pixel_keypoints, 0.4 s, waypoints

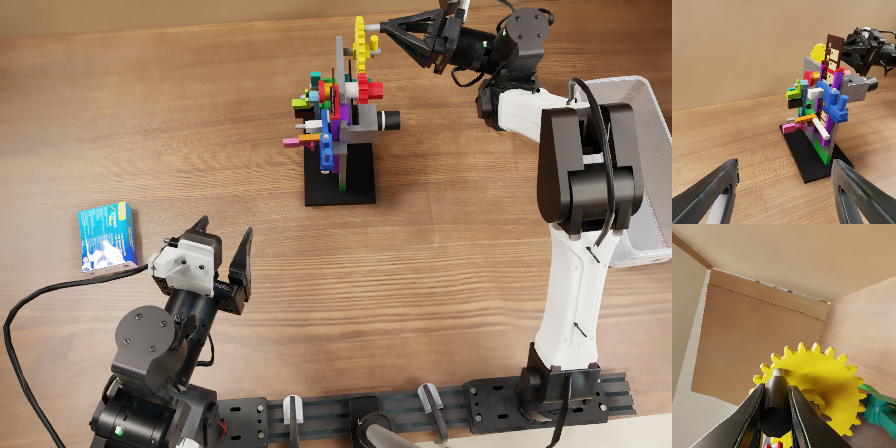R 89 -293 832, -96 -27 1, -1 10 100, 15. L -139 10 694, 26 -84 48, 96 24 -11, 57. Camera 891, -1 -37 -93

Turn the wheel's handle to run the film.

R629257546558215556556228547 L352645498421525498359501499
